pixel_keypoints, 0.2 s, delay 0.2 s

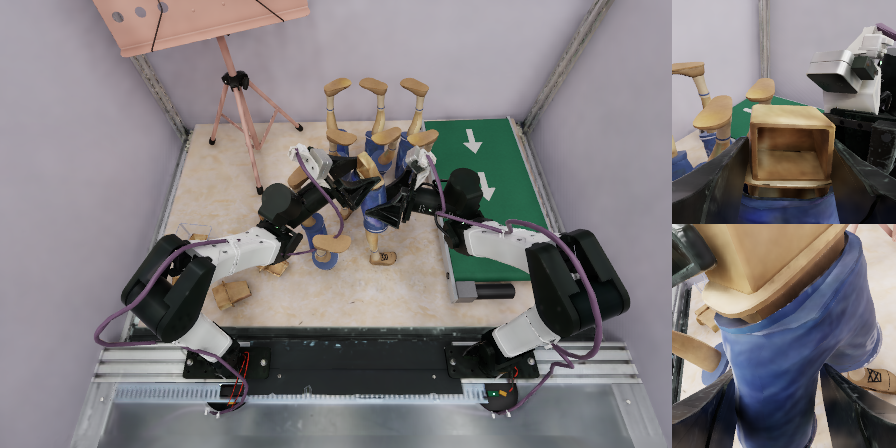R 86 -49 786, -96 -22 15, 27 -66 70, 59. L 62 -114 713, 80 -60 -8, 49 73 -48, 57. Camera 860, -4 -50 -87

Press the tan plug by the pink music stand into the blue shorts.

R589485500536476518538461482 L485480531535440557526425531
